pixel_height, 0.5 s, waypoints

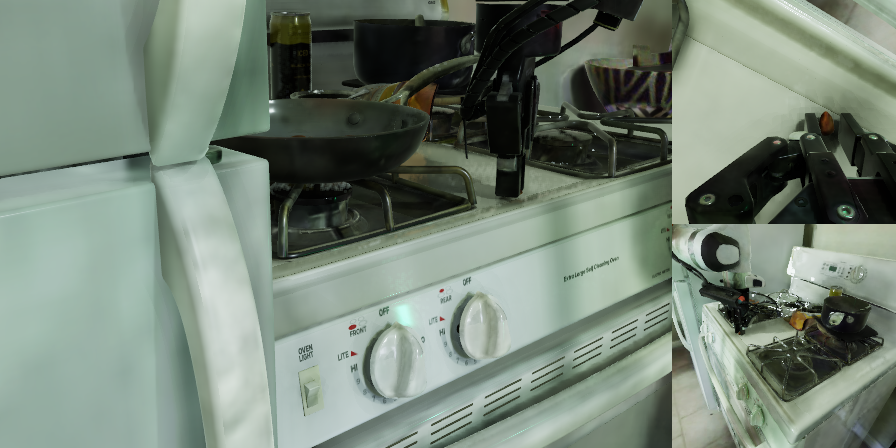R 162 178 700, 1 100 -2, -38 -2 -93, 22. Camera 194, 0 30 95, 100 0 0

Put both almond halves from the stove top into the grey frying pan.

R511185011501501500501
